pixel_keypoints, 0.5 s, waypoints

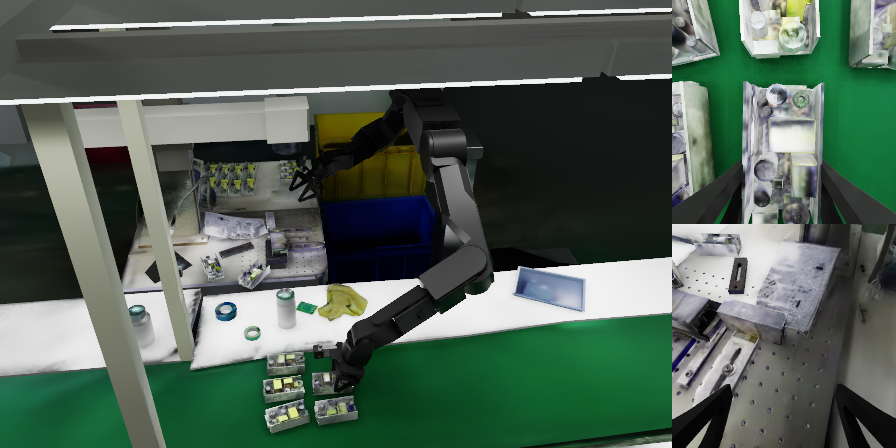R -141 -109 2122, -73 68 3, -45 -51 73, 80. L 2 413 1553, -40 78 48, -12 -56 82, 49. Camera 1210, 0 -83 -56

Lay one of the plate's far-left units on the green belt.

R485421500468466498455444502 L520690500500731488501742510
